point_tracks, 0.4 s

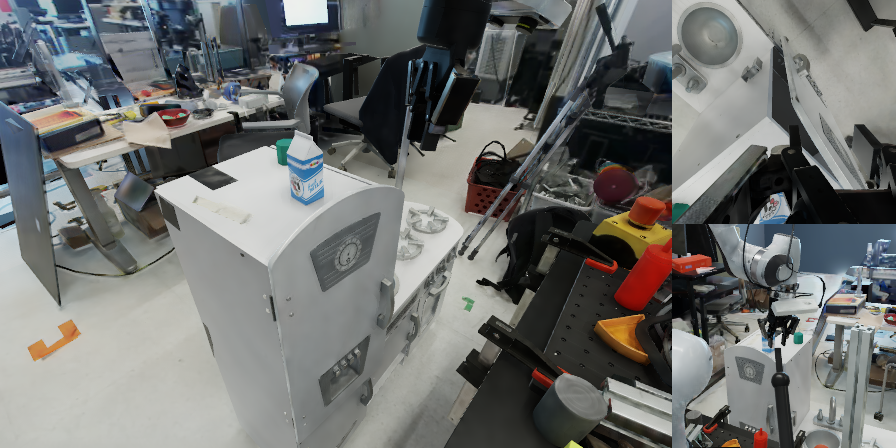R 120 -120 457, -11 85 52, 17 53 -83, 43. Camera 267, 0 -82 -58
0: (447.3, 39.7, 0.394)
1: (414.0, 131.2, 0.483)
2: (431.6, 145.3, 0.431)

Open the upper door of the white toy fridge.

0: (417.1, 79.0, 0.416)
1: (384.7, 160.4, 0.499)
2: (410.4, 176.6, 0.453)
